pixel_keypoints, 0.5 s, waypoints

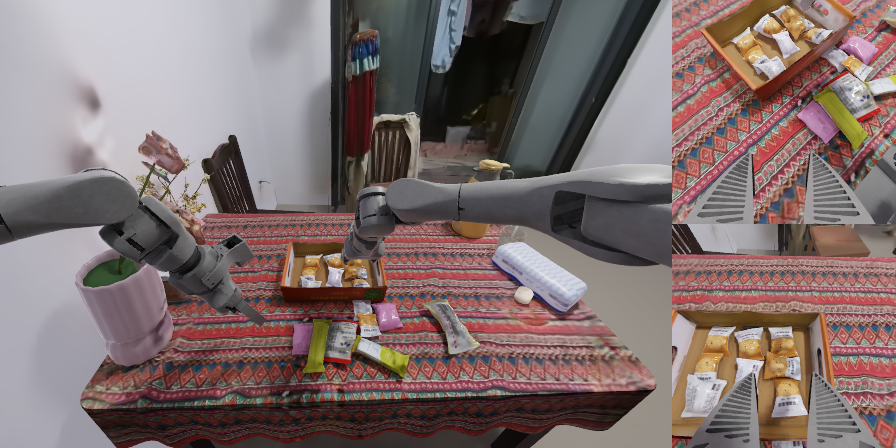R 70 110 829, -2 40 91, 100 -1 2, 72. L -206 211 654, 22 61 76, 76 37 -53, 70. Base. Camera 677, 0 -82 -57

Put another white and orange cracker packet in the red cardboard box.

R534562399515597390544596389 L389598500428647497404614503 B500500500
